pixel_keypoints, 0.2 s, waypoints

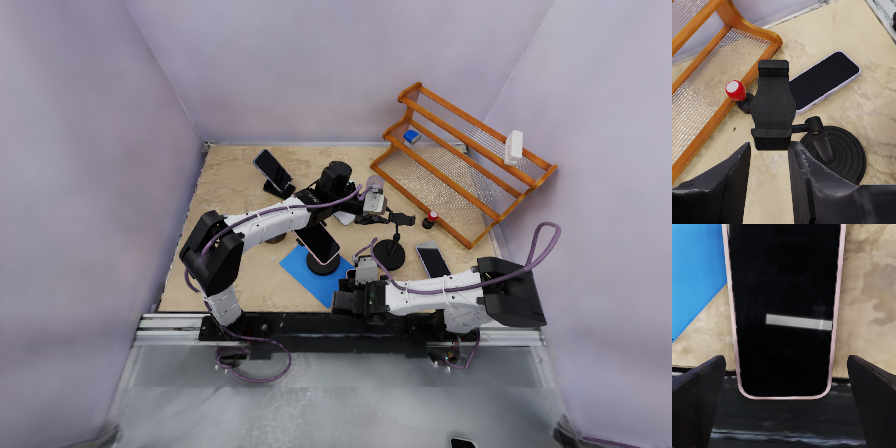R 79 231 807, -3 -3 100, 100 -7 3, 89. L 144 -23 743, 96 24 17, -20 96 -19, 26. Camera 855, 1 -48 -88

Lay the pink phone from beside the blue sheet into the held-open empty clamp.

R532636501507616501544612501 L511472500551493503551482497
